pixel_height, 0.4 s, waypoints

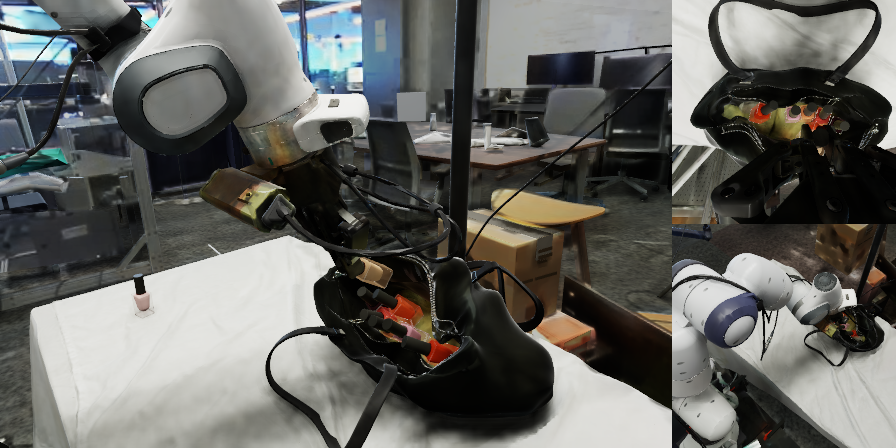R 7 229 540, 33 91 23, -57 0 82, 17. Camera 421, -1 31 95, 100 4 0

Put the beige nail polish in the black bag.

R354261196501499498483
